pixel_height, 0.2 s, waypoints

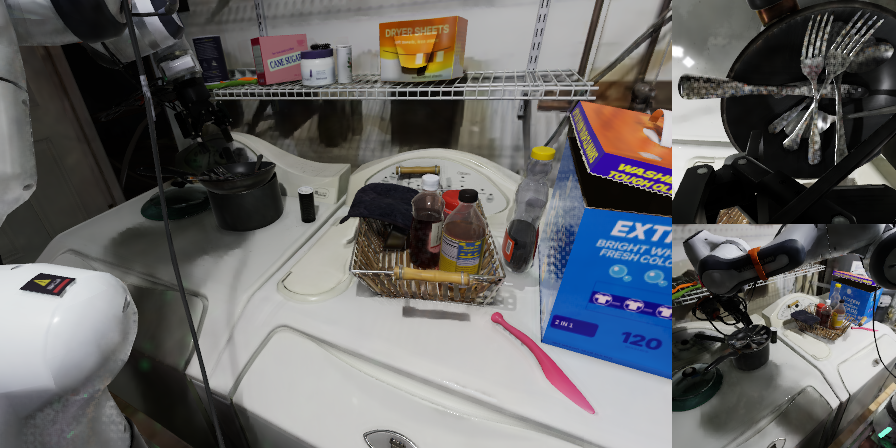R -310 252 829, 28 95 -15, 38 4 93, 84. Camera 452, -4 51 86, 100 7 0

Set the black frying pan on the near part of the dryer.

R177148209489457493501
